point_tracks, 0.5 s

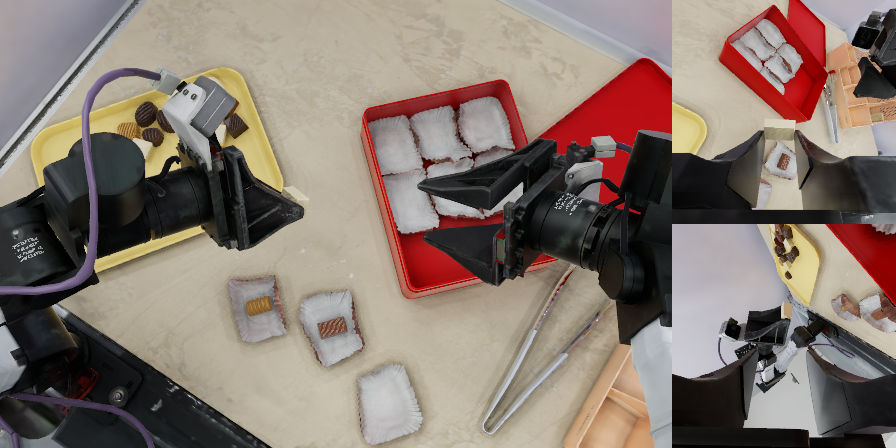R 98 -14 559, -71 -31 63, 16 80 58, 54. L -56 -25 615, 83 -31 47, 56 40 -73, 34. Camera 751, 0 -27 -96
0: (557.6, 252.9, 0.484)
1: (436.1, 177.3, 0.537)
2: (440.6, 240.0, 0.580)
10: (173.8, 236.3, 0.558)
11: (296.0, 210.0, 0.595)
12: (270.5, 191.1, 0.635)

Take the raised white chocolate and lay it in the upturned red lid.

0: (538.9, 243.5, 0.495)
1: (419.9, 164.0, 0.535)
2: (413.5, 231.4, 0.575)
10: (211.8, 240.6, 0.550)
11: (337.2, 208.8, 0.538)
12: (324.5, 184.7, 0.578)
